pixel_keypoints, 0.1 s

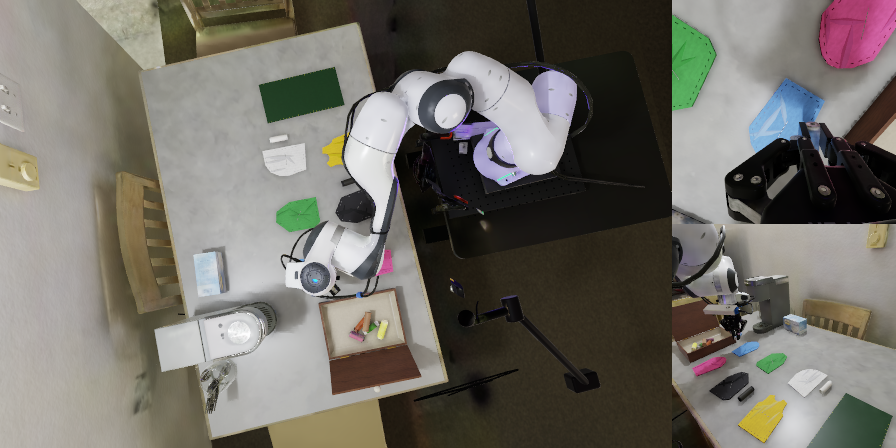R -37 153 1327, 2 10 100, 66 75 -9, 18. Camera 1414, 0 -10 -99

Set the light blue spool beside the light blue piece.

R477543506479540505481550506
